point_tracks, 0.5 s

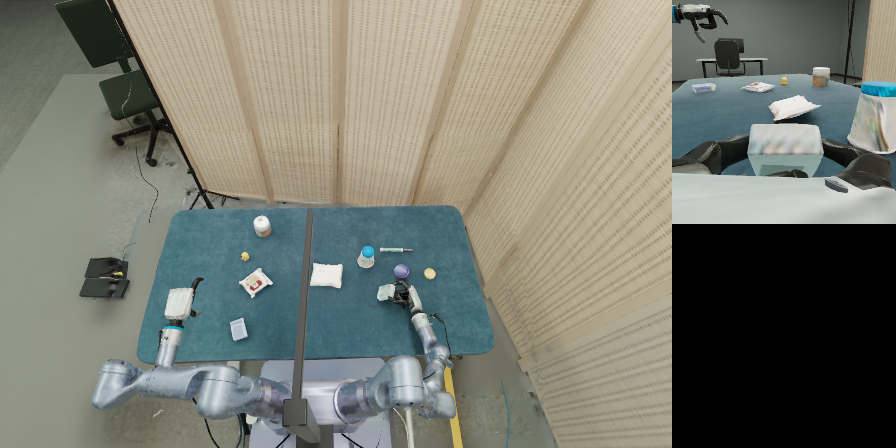R 220 270 1417, -96 -25 14, 29 -80 53, 46, tips -12 98 113, -31 138 130, -32 79 85, -47 75 75, -63 69 70. L -475 252 1244, 29 2 96, 13 -99 -2, 104, tips 6 68 133, 20 161 134, 27 73 101, 42 71 88, 56 65 74. Camera 1399, 1 -55 -84
0: (420.9, 300.1, 1.400)
1: (389.4, 299.1, 1.399)
2: (392.7, 284.3, 1.434)
3: (-0.012, 0.098, 0.113)
4: (-0.031, 0.138, 0.130)
5: (-0.032, 0.079, 0.085)
6: (-0.047, 0.075, 0.075)
7: (-0.063, 0.069, 0.070)
10: (175.4, 302.3, 1.129)
11: (202.4, 278.3, 1.243)
12: (198.1, 313.3, 1.245)
13: (0.006, 0.068, 0.133)
14: (0.020, 0.161, 0.134)
15: (0.027, 0.073, 0.101)
16: (0.042, 0.071, 0.088)
17: (0.056, 0.065, 0.074)

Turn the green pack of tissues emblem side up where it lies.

0: (420.6, 300.2, 1.403)
1: (390.4, 294.0, 1.414)
2: (391.4, 289.5, 1.425)
4: (-0.031, 0.137, 0.130)
